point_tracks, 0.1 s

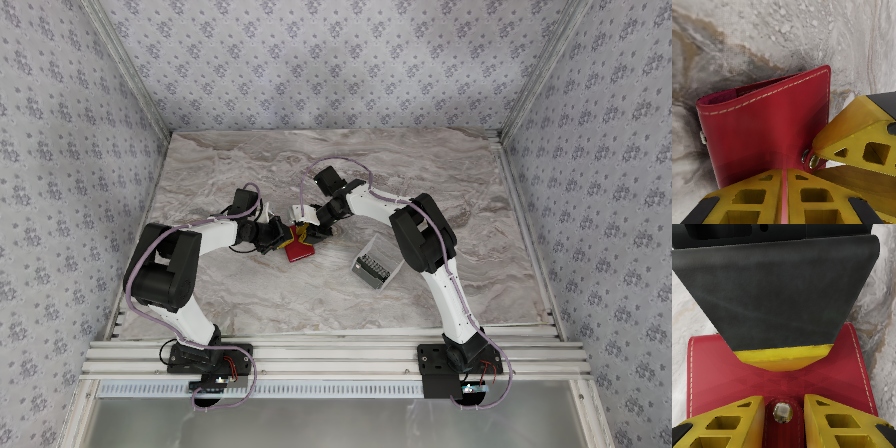R -97 34 1047, -70 52 50, -27 -83 49, 20. L -131 43 1043, 63 17 76, 71 -53 -46, 0. Camera 955, 0 -50 -87
0: (331.0, 213.4, 0.987)
1: (303.2, 241.9, 1.037)
2: (300.1, 230.0, 1.056)
10: (256.0, 232.7, 0.951)
11: (292.0, 237.4, 1.038)
12: (287.3, 241.0, 1.047)

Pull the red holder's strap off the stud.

0: (336.3, 214.1, 1.004)
1: (303.6, 239.8, 1.038)
2: (300.7, 229.8, 1.054)
10: (255.3, 236.0, 0.956)
11: (289.7, 241.8, 1.046)
12: (284.9, 245.5, 1.054)
